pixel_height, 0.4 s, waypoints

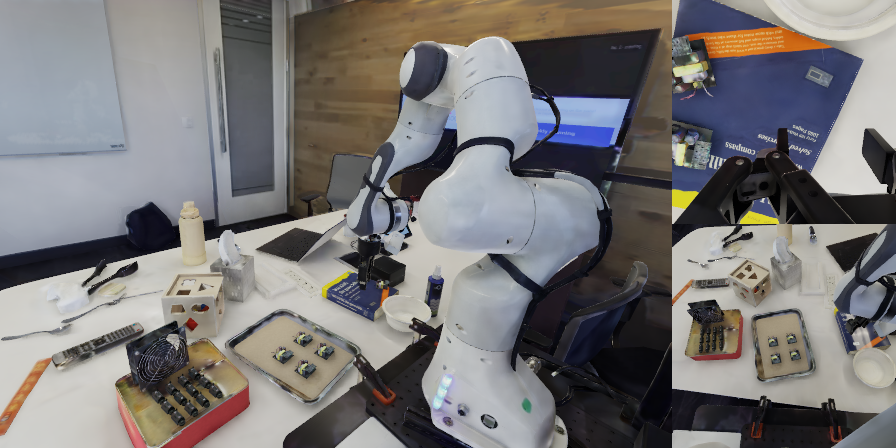R 129 553 950, 1 100 0, -30 0 -95, 57. Camera 664, 2 35 94, 100 -6 0

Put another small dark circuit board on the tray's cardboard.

R381276095500486501501
